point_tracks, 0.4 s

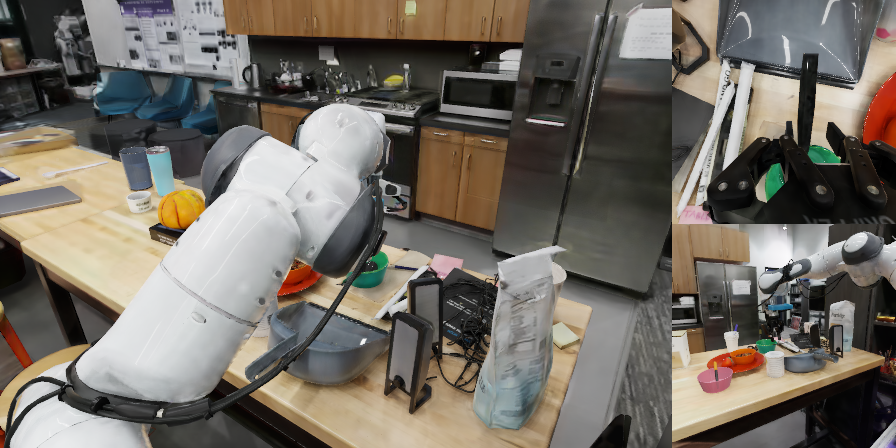R 40 95 1013, -9 98 20, -91 -16 39, 44. Camera 623, -3 -90 -44
0: (358.4, 214.3, 0.989)
1: (366.5, 268.1, 1.000)
2: (340.7, 262.7, 1.025)

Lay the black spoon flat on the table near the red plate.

0: (357.3, 225.4, 0.992)
1: (365.1, 278.4, 1.006)
2: (341.0, 273.3, 1.029)
